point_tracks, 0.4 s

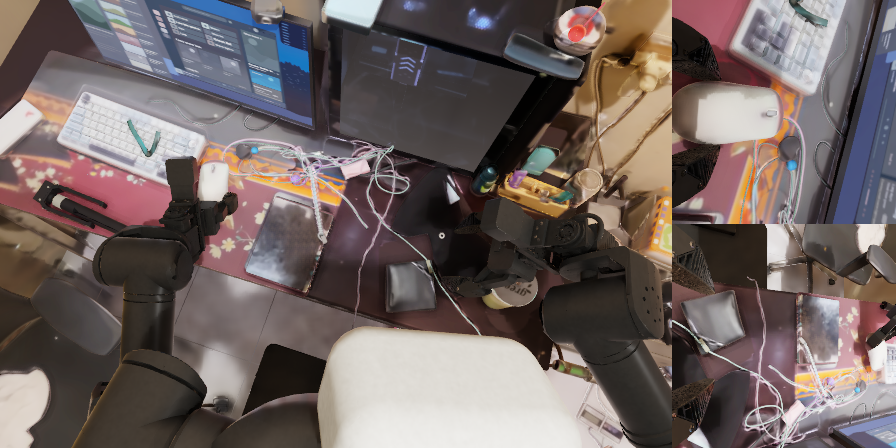R 196 54 882, -55 9 83, 30 -91 29, 84. L -263 -61 1082, 0 -36 93, 100 -1 -1, 62. Camera 1052, 0 -31 -95
0: (505.2, 252.3, 0.782)
1: (441.2, 283.1, 0.867)
2: (455.4, 227.9, 0.897)
10: (198.7, 214.9, 0.970)
11: (232.1, 195.1, 1.082)
12: (193.9, 195.6, 1.082)

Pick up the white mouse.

0: (505.1, 252.2, 0.782)
1: (441.2, 283.2, 0.867)
2: (455.4, 227.8, 0.897)
10: (213.8, 215.0, 0.903)
11: (259.5, 203.9, 1.007)
12: (226.4, 189.6, 1.017)
